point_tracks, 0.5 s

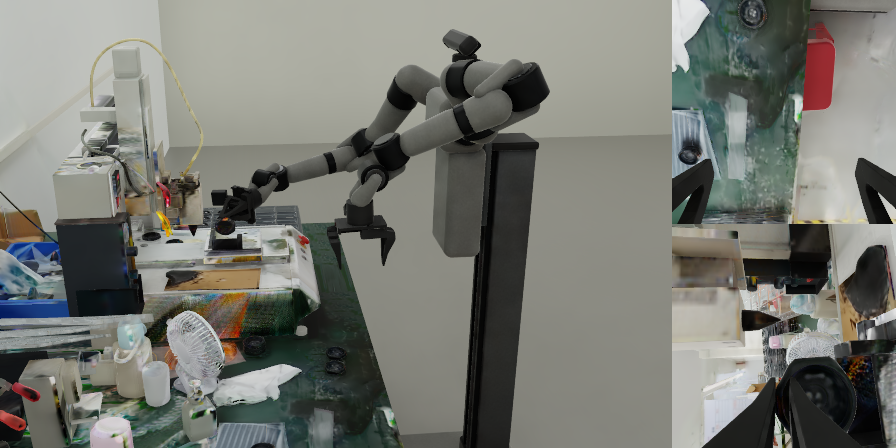R -296 -16 1968, -52 43 -74, 5 88 48, 8. L 54 80 1582, 4 94 33, 99 -8 11, 89. Camera 931, 0 -94 -34
0: (251.3, 199.4, 2.056)
1: (223.2, 213.1, 1.961)
2: (224.5, 222.6, 1.975)
10: (359.9, 207.9, 1.542)
11: (386.9, 259.4, 1.588)
12: (336.0, 263.9, 1.576)

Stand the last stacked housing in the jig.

0: (251.6, 201.4, 2.054)
1: (223.8, 216.5, 1.960)
2: (224.7, 223.2, 1.970)
10: (359.8, 207.9, 1.542)
11: (386.9, 259.4, 1.588)
12: (336.1, 263.9, 1.576)
